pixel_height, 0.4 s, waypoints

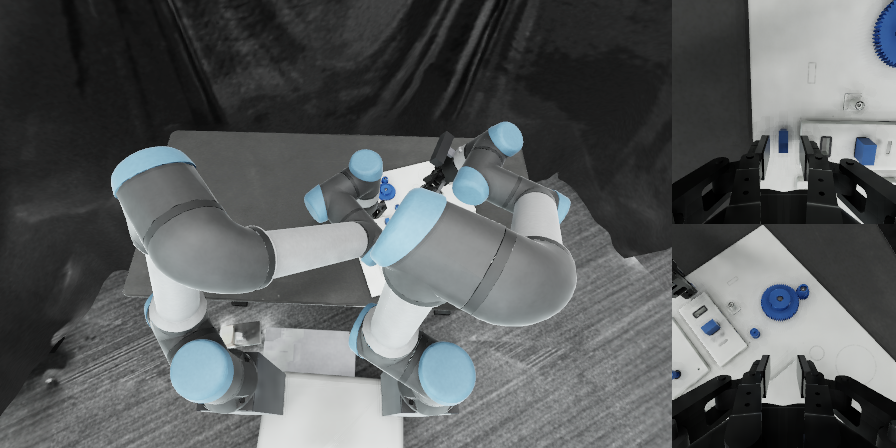R 241 924 601, -40 90 19, 42 0 91, 25. L 57 1000 516, 1 100 0, 96 -1 27, 27. Camera 1046, -2 89 46, 100 2 0

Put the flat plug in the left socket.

R428183121500500500499 L362224039500500501501
